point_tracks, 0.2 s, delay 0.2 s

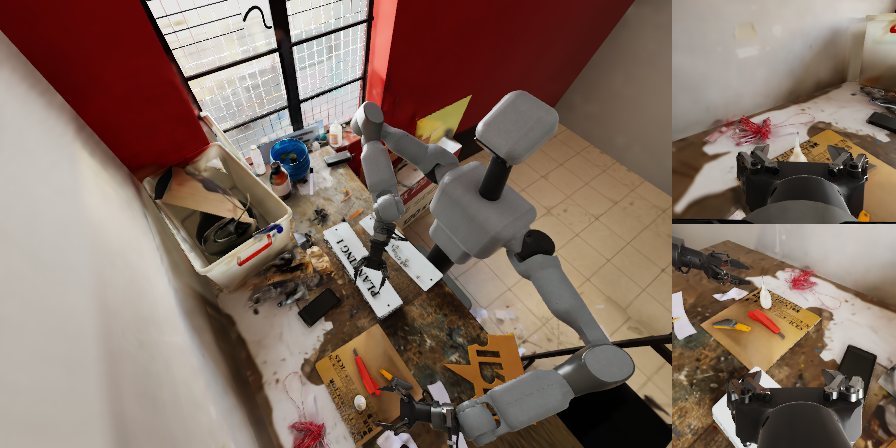R 114 231 1045, -20 94 28, -96 -25 15, 88. L 126 570 895, -90 13 42, 12 -85 51, 88. Camera 1193, 0 -52 -86
0: (374.8, 257.5, 1.011)
1: (381.6, 291.2, 1.037)
2: (352.8, 283.0, 1.053)
10: (415.0, 411.2, 0.844)
11: (376.9, 386.0, 0.922)
12: (375.4, 426.5, 0.867)

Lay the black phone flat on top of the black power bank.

0: (374.8, 257.5, 1.011)
1: (381.8, 291.3, 1.037)
2: (352.7, 283.0, 1.053)
10: (423.2, 411.9, 0.829)
11: (383.8, 385.9, 0.908)
12: (382.7, 427.7, 0.852)
